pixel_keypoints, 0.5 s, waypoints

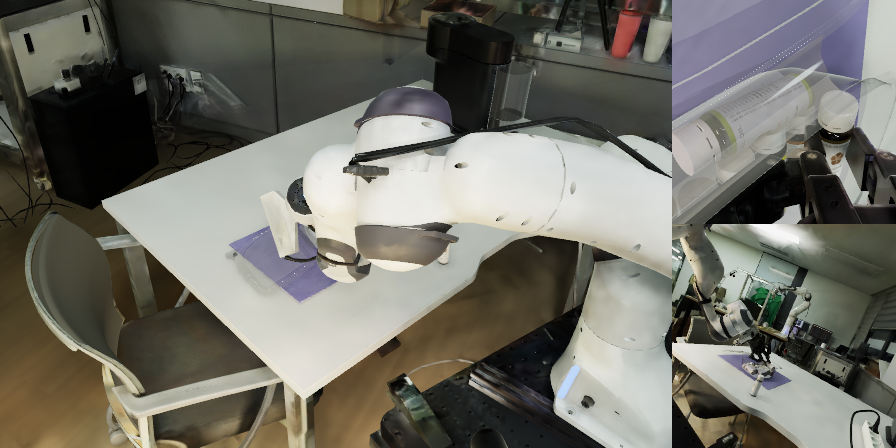R -31 -20 1394, 6 9 99, -31 -95 10, 22. Camera 836, 0 -82 -58

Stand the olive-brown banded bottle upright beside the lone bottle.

R485452460494470463490459462
